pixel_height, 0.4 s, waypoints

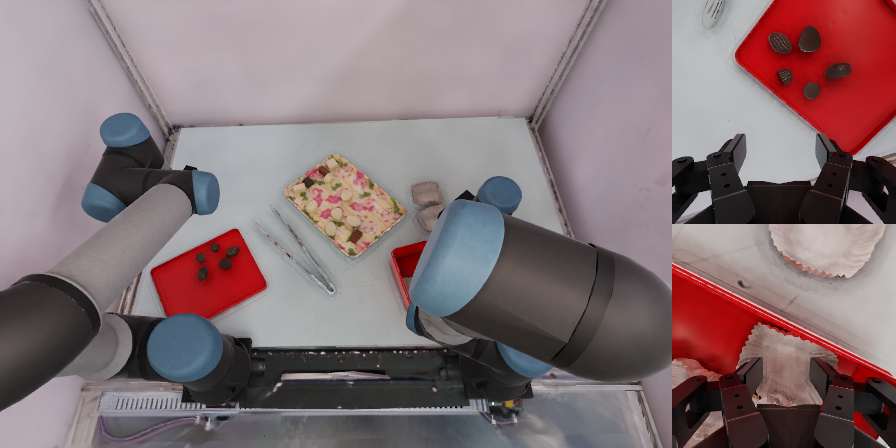R 278 928 464, -2 100 9, 76 -4 65, 44. L -409 817 520, -1 100 -1, -33 -1 -94, 59. Camera 960, -4 86 51, 100 4 0

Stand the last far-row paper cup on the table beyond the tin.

R463250043501500500501 L181215143500500500501
